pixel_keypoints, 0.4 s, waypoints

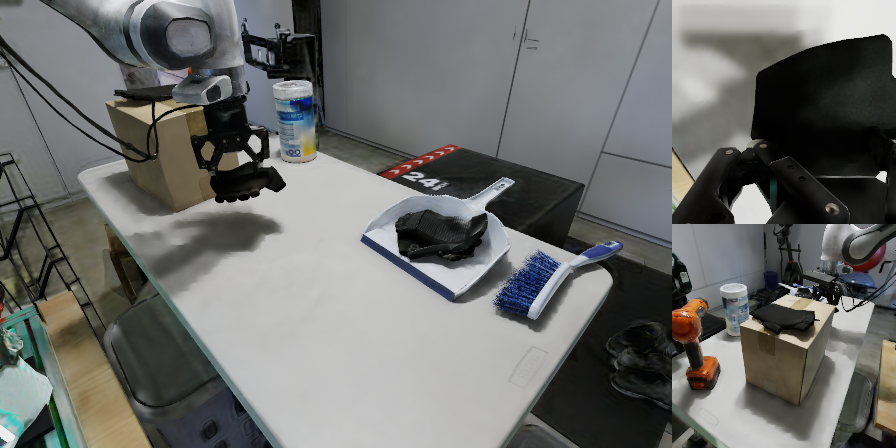R -197 -88 744, 3 84 53, 94 -21 28, 71. Camera 434, -3 -84 -54

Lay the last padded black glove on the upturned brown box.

R392348500390439508415432493
